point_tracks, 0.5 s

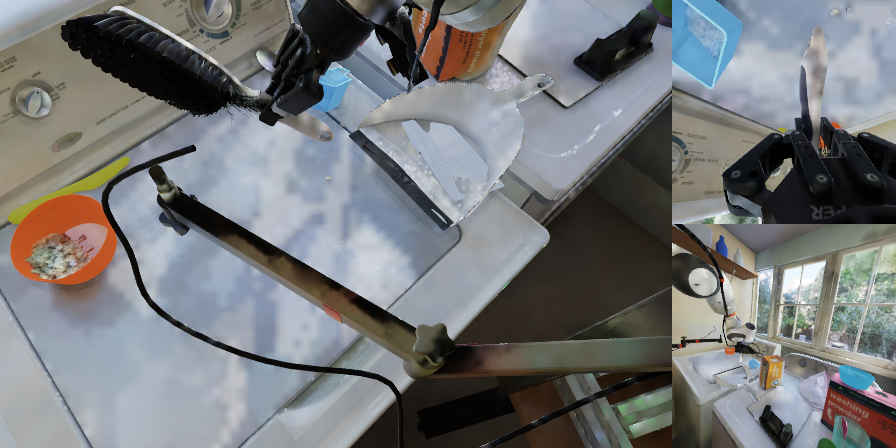R -84 -148 549, -61 54 58, 14 79 -59, 23. Camera 533, 0 -46 -89
0: (326.5, 33.4, 0.480)
1: (269.1, 97.6, 0.562)
2: (270.7, 119.1, 0.536)

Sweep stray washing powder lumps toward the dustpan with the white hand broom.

0: (268.1, -5.8, 0.460)
1: (242.2, 82.0, 0.550)
2: (247.0, 92.2, 0.541)
